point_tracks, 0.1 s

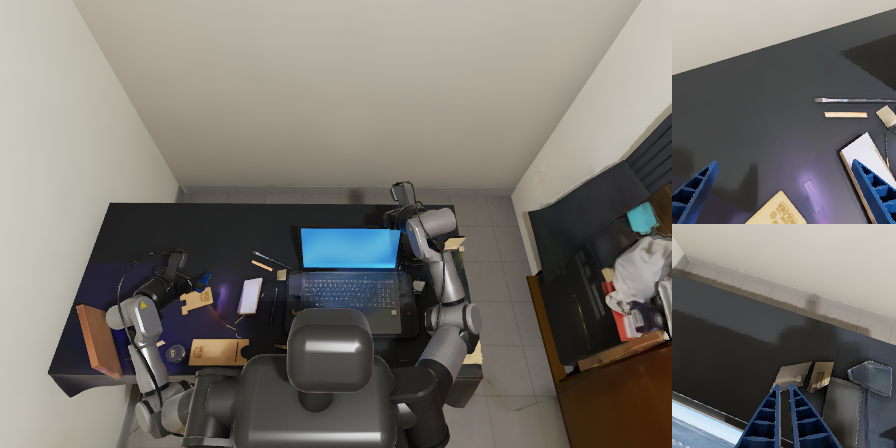R 187 -29 1319, -25 -14 96, 92 -33 20, 7. L -469 150 1294, 27 -35 90, 93 33 -15, 101. Camera 1402, 0 -51 -86
0: (406.3, 219.8, 1.204)
1: (387.7, 216.7, 1.317)
2: (394.9, 214.1, 1.322)
10: (171.0, 286.9, 1.186)
11: (210.6, 275.6, 1.284)
12: (178.8, 262.8, 1.303)

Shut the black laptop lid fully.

0: (397.6, 217.6, 1.237)
1: (381.1, 217.0, 1.351)
2: (387.9, 214.6, 1.356)
